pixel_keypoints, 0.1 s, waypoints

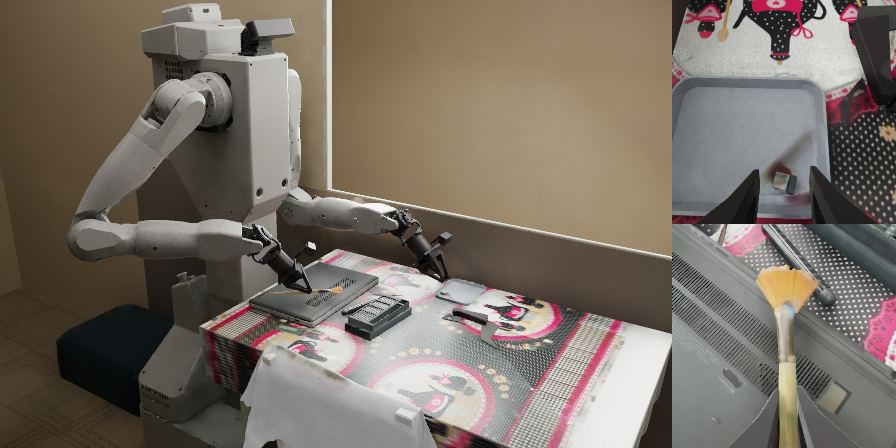R -81 187 1877, 66 68 33, 10 36 -93, 11. L 324 161 1977, 60 78 -15, -56 27 -79, 31. Camera 888, 0 -94 -34

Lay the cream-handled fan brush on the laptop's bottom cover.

R447550512474587515475591521 L582533500602585498611574502
